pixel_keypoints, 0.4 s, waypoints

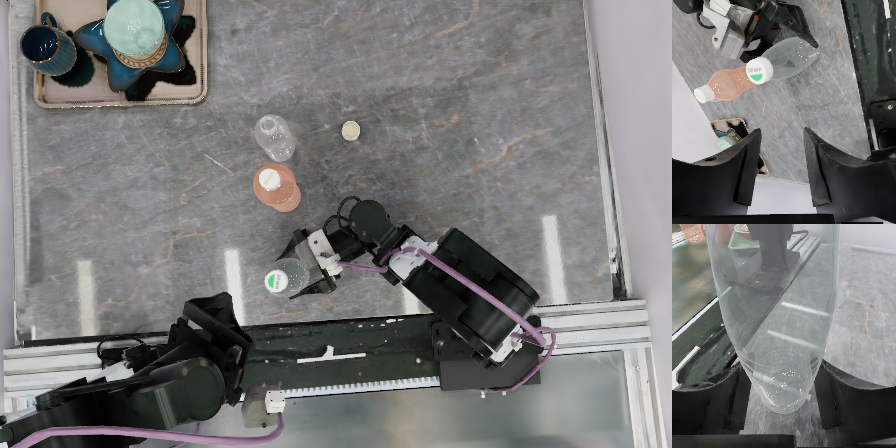R -85 94 857, -87 49 4, -48 -87 8, 61. L -149 124 652, 46 -24 85, -29 87 40, 45. Camera 931, -1 -6 -100

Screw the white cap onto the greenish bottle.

R513529502461597504448562501 L319704497384670498395608495
